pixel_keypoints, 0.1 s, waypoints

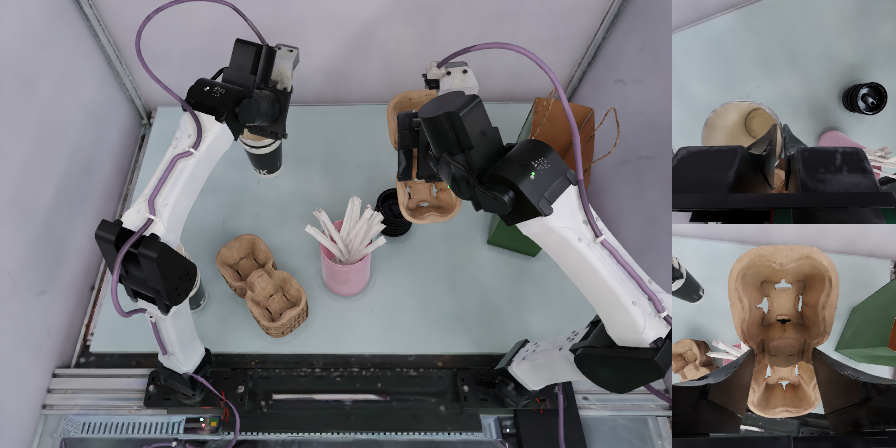R 142 -112 721, -12 -47 88, 99 -12 7, 68. L -108 -184 883, 24 -20 95, 94 28 -18, 7. Camera 957, -3 -50 -86

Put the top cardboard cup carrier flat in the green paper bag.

R646455521597410522648407514 L448353537476351530466347529
